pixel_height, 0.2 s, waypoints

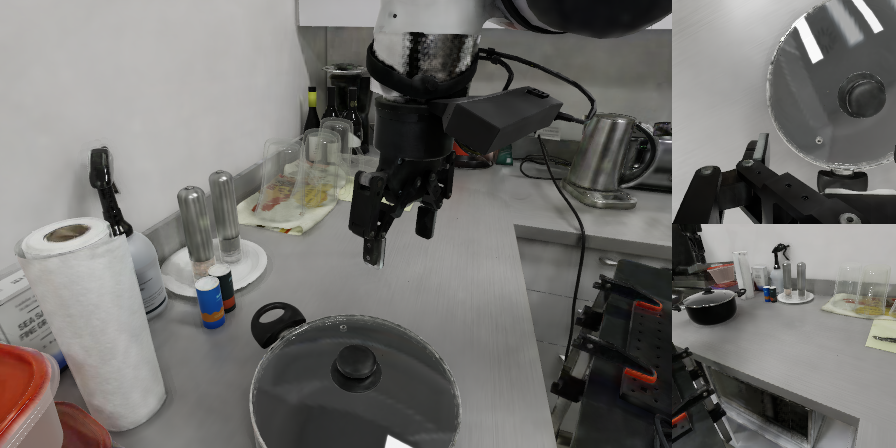R 73 218 349, 0 100 -1, -71 -1 -70, 88. Camera 486, 1 47 88, 100 -1 0

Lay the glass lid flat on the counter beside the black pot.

R376274254502500500500
